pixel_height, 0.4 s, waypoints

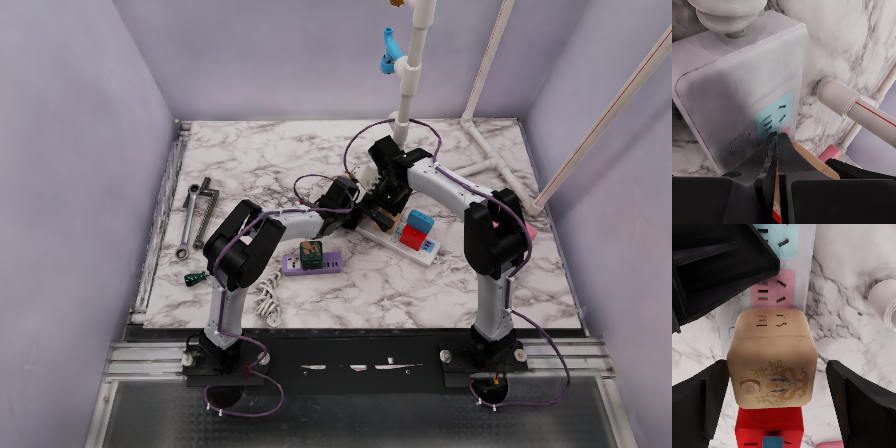R 140 892 530, -21 97 15, 49 -2 87, 78. L 71 926 557, 35 72 60, 35 -69 63, 0. Camera 968, 0 87 49, 100 0 0

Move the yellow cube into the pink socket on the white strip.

R389216072498500499501 L357221019494500506500
